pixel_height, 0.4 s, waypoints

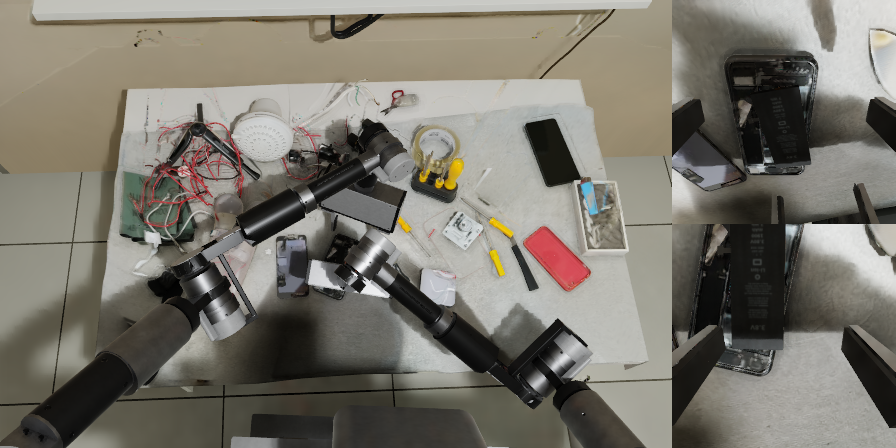R 47 1169 365, 4 95 30, 99 1 -17, 58. L 56 1165 460, -7 98 -19, 93 -1 -37, 82. Camera 1228, 1 92 38, 100 -2 0

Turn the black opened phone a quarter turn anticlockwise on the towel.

R352275059501501500499 L354235057499500501500
